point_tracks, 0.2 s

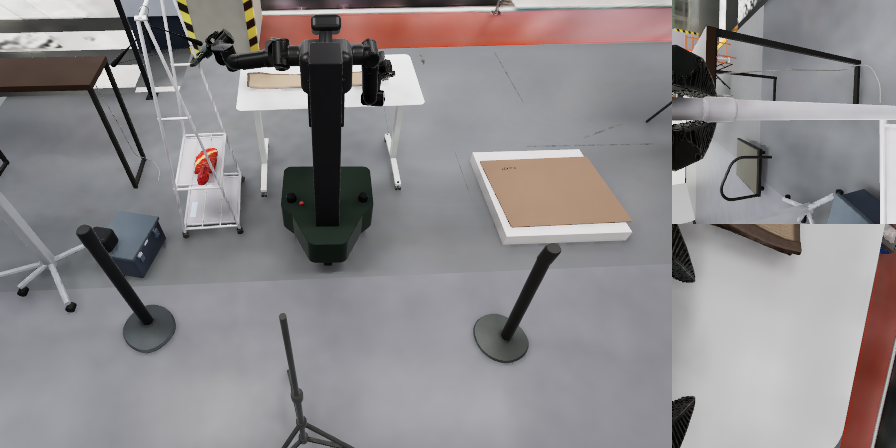R 313 -971 2990, 7 -12 99, 98 -19 -9, 95. L -882 -975 2728, -81 43 40, 9 77 -63, 16. Camera 1717, 1 -63 -77
0: (383.4, 74.8, 2.871)
1: (374.4, 80.5, 2.995)
2: (391.3, 76.7, 2.985)
10: (204.8, 52.4, 2.680)
11: (190.9, 65.6, 2.717)
12: (191.5, 62.4, 2.740)

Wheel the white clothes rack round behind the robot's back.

10: (202.9, 55.0, 2.662)
11: (189.1, 67.6, 2.703)
12: (189.4, 65.8, 2.716)
